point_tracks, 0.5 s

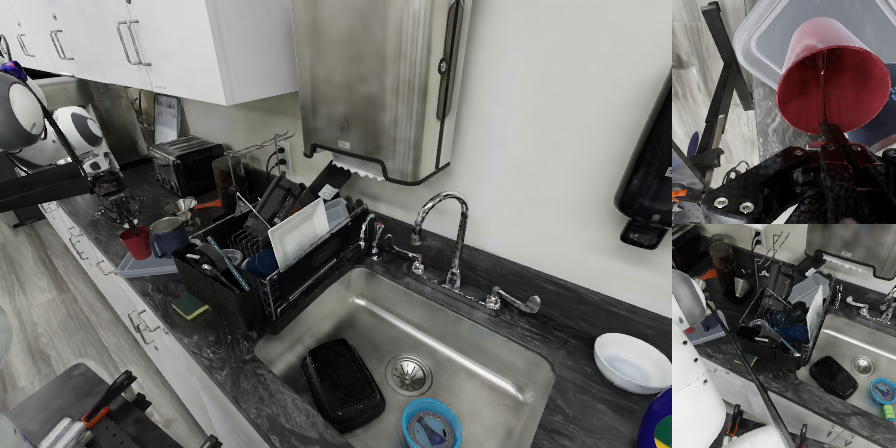R -582 17 952, 36 91 22, 67 -41 62, 2. Camera 605, -4 -86 -51
0: (112.6, 191.1, 0.925)
1: (129.7, 231.5, 0.945)
2: (137.7, 228.3, 0.959)

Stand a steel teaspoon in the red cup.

0: (113.1, 191.7, 0.927)
1: (127.5, 233.1, 0.943)
2: (140.8, 227.6, 0.966)
